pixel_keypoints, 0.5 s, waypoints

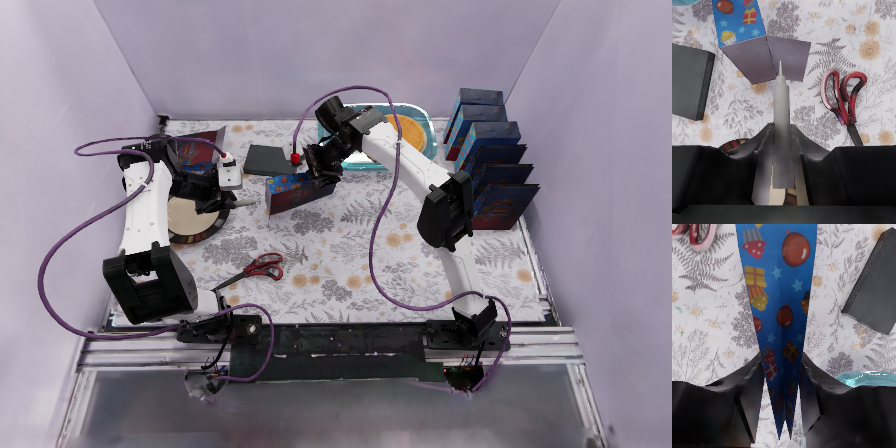R -54 -113 953, -65 44 62, -31 -90 32, 29. L -239 -52 866, 70 13 70, 13 94 -31, 17. Camera 942, 1 -49 -87

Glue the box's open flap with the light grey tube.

R510396500480440505478430495 L324457541375467548372457542
